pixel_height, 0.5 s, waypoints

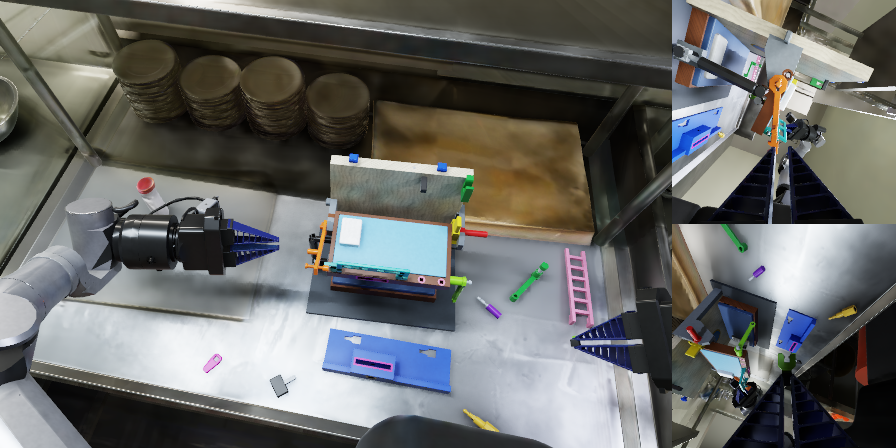R 337 632 186, -57 79 22, 8 31 -95, 9. L -102 669 360, 99 9 7, 5 -92 39, 15. Camera 851, 0 86 51, 100 0 0

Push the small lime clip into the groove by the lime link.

R516286199491508560491 L274243183500500500499
